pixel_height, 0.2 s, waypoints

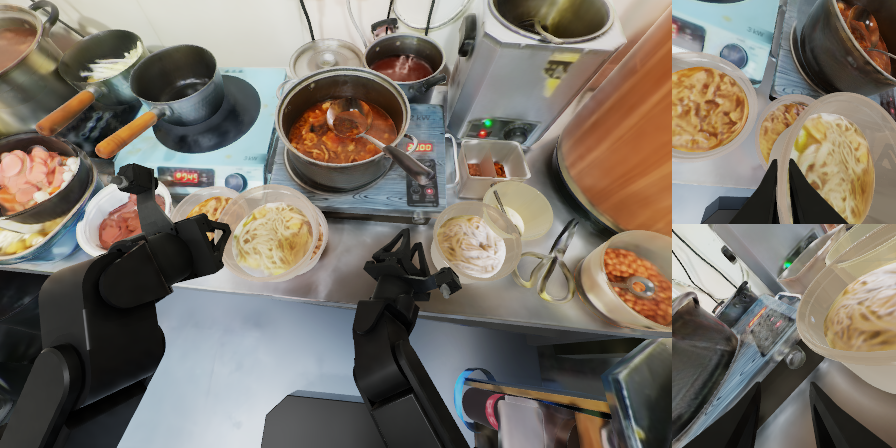R 115 477 193, 39 17 90, 64 65 -40, 37. L -176 368 167, 23 72 65, 93 -37 8, 8. Camera 552, -3 90 43, 100 4 0

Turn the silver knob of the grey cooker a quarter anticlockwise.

R413239064496497495499 L220229189501501501492
